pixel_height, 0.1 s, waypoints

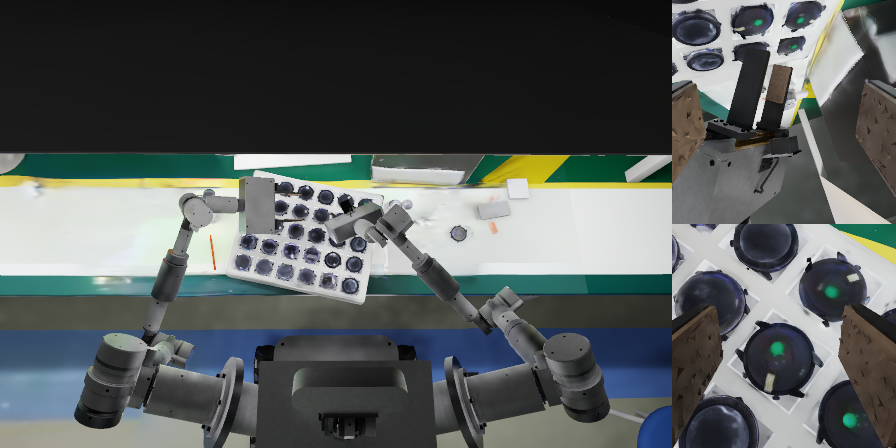R 41 1255 465, -25 82 51, 90 0 43, 51. L -92 1176 453, 82 54 19, -1 -31 95, 64. Camera 1369, 2 95 32, 100 -2 0

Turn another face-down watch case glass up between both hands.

R341216090501495501499 L296207193501501501499
